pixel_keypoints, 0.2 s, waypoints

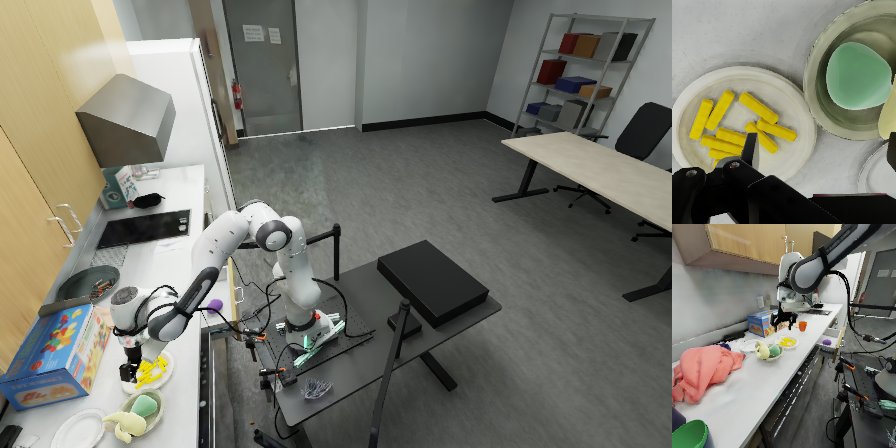R -647 493 1108, -14 85 51, -17 48 -86, 88. Camera 1377, 0 -82 -58

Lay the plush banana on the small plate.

R292716430314730438283778425
